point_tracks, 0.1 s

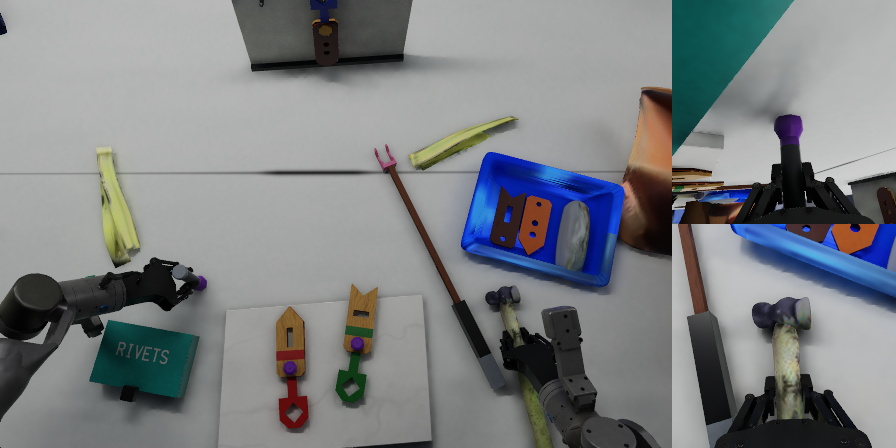R 314 195 816, -9 -37 92, 99 -16 3, 23. L -259 97 823, 55 -5 83, -50 -83 27, 19. Camera 864, -2 -30 -95
0: (550.4, 382.9, 0.705)
1: (503.3, 337.8, 0.815)
2: (527.5, 333.7, 0.816)
10: (126.5, 290.6, 0.723)
11: (184.8, 269.3, 0.828)
12: (193.9, 288.3, 0.818)

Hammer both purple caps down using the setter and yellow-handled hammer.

0: (550.3, 382.8, 0.706)
1: (498.5, 338.5, 0.816)
2: (532.2, 332.7, 0.817)
10: (126.4, 290.6, 0.723)
11: (180.3, 260.0, 0.834)
12: (198.4, 298.0, 0.812)
